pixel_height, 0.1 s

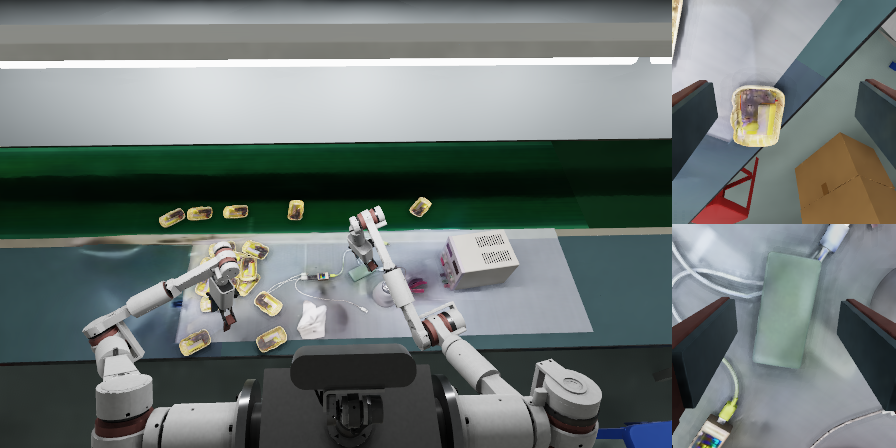R 119 1261 658, 16 98 13, 63 0 -78, 56. L -342 1228 436, -19 95 -26, 62 -9 -78, 72. Camera 1338, 1 84 54, 100 -2 0

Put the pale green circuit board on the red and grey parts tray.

R362263076500499500501 L208326091501509510501
